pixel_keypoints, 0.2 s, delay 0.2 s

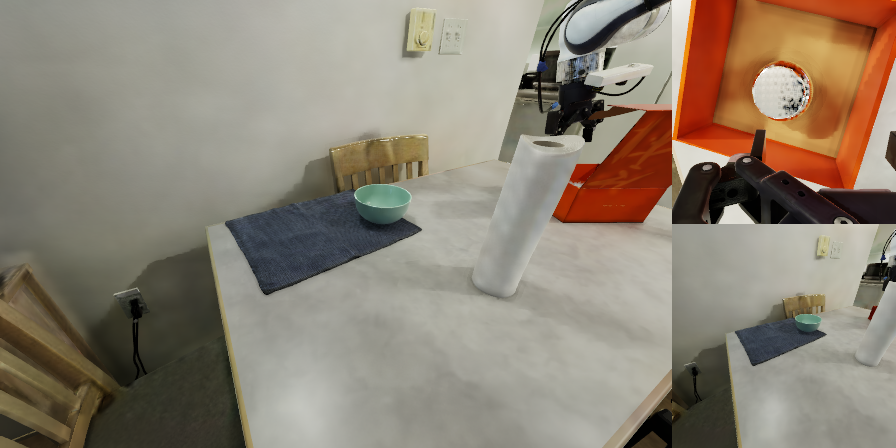R 651 -215 736, 21 92 34, -96 25 -9, 88. Camera 373, -2 -86 -51

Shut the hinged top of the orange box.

R741292355754346398725381391
